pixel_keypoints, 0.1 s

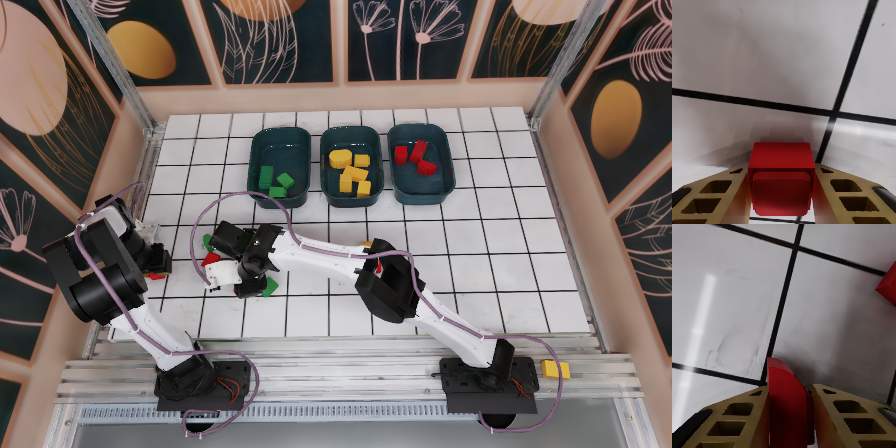R -220 143 988, -38 46 81, -26 -89 38, 22. L -439 119 1028, 4 51 86, 99 -16 5, 30. Camera 956, -2 -50 -87

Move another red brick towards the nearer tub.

R417548447406583457404570448 L289522450317559454309561456
